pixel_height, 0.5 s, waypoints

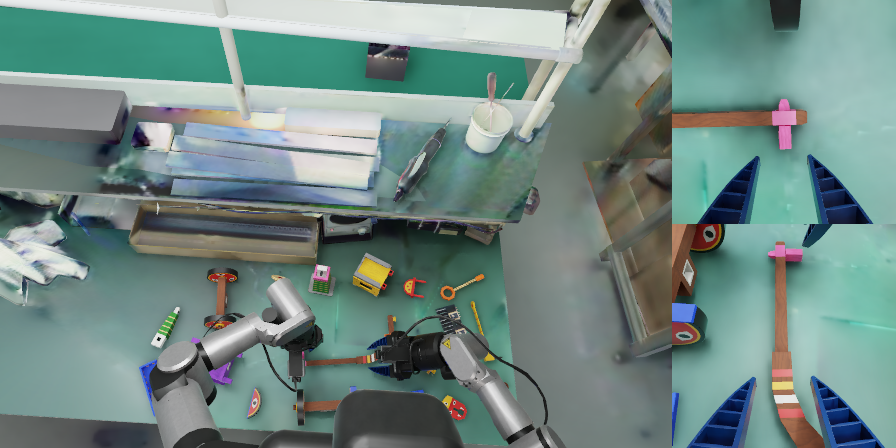R 131 1308 247, -70 71 5, -6 -13 99, 46. L -67 1299 271, 3 99 -13, -100 3 -7, 40. Camera 1356, 2 89 45, 100 -2 0

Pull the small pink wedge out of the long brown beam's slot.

R370359038499500500488 L301350044500499501488
